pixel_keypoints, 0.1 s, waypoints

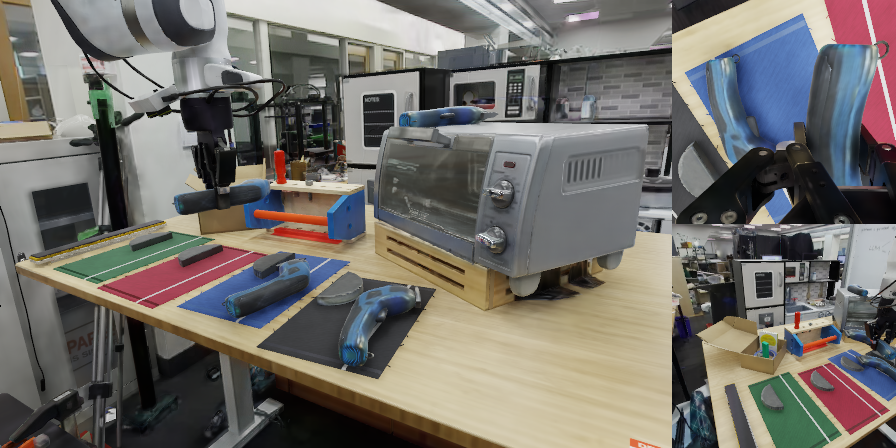R -195 -39 709, 4 97 26, -58 -19 80, 34. Camera 305, -5 -96 -28

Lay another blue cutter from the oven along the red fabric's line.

R347393517359501538355498500
